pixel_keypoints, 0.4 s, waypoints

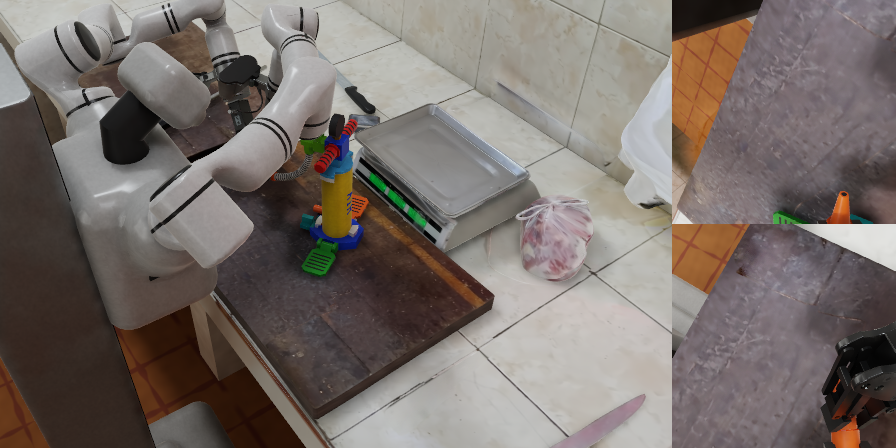R -130 -103 1366, -18 69 70, 41 -59 69, 17. L -156 -110 1380, 27 96 4, 37 -14 92, 18. Camera 1010, 0 -73 -68

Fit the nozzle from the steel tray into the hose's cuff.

R442349500431427504437416497 L406330499428415503416418494
